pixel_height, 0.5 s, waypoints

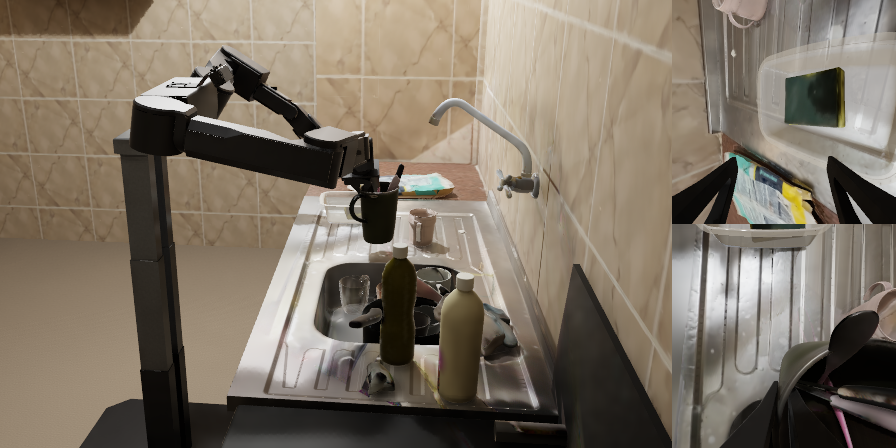R 72 614 1939, 8 89 46, 100 -7 -4, 7. L 16 627 2254, 67 70 -24, -73 69 -2, 69. Camera 789, 0 34 94, 100 0 0

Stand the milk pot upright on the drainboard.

R363192166501503500493 L340155196499500498501
